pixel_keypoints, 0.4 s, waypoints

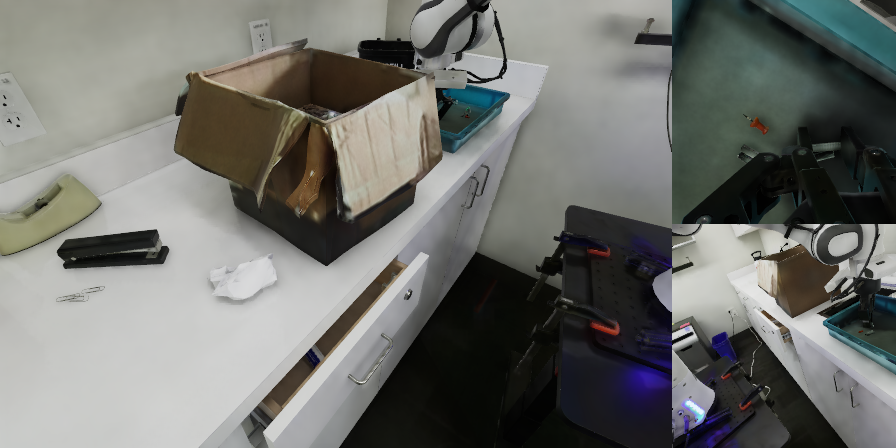R 241 -266 968, 2 77 64, -99 -9 13, 28. Camera 439, -1 -76 -64

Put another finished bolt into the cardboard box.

R593270472590339477583339473
